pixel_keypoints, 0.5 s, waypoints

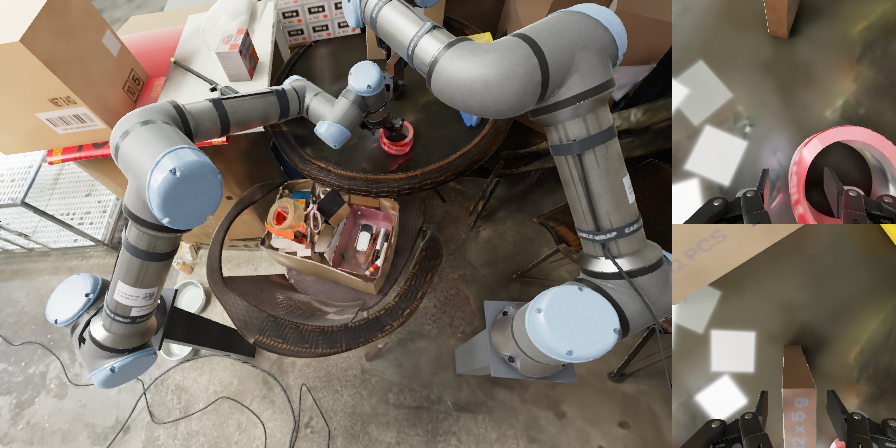R 185 -496 1031, 13 46 88, 78 50 -38, 57. L 143 -279 1031, 25 13 96, 94 22 -28, 53. Camera 848, -16 -43 -89

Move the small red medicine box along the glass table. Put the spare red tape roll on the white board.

R561206509549256510572269506 L541340504557367505537362503
